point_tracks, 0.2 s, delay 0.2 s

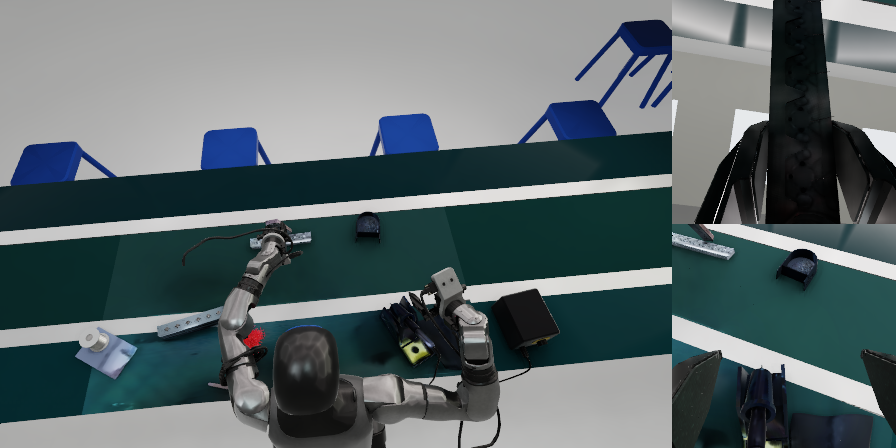R 218 153 939, -37 -33 87, 89 -39 24, 82. L -179 5 1156, -6 -50 87, -97 22 6, 35. Camera 1153, -2 -51 -86
0: (459.0, 313.8, 0.835)
1: (408.8, 296.7, 0.927)
2: (444.1, 278.5, 0.951)
10: (272.5, 247.8, 1.052)
11: (266.8, 227.6, 1.158)
12: (284.6, 223.5, 1.155)

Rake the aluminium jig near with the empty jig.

0: (459.0, 313.8, 0.835)
1: (408.8, 296.7, 0.927)
2: (444.1, 278.4, 0.951)
10: (271.5, 244.5, 1.048)
11: (269.7, 221.4, 1.149)
12: (276.5, 220.3, 1.149)
